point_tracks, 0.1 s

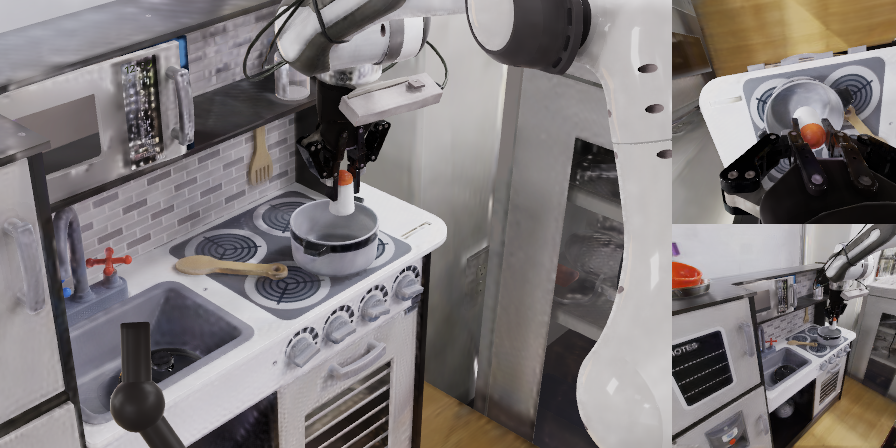R 9 -50 1447, -3 85 52, -82 28 -50, 31. Camera 809, 0 -86 -51
0: (345.4, 106.8, 1.384)
1: (357.6, 182.2, 1.460)
2: (327.3, 192.1, 1.434)

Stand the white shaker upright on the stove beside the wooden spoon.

0: (343.9, 106.3, 1.389)
1: (348.1, 184.3, 1.457)
2: (335.8, 188.4, 1.447)
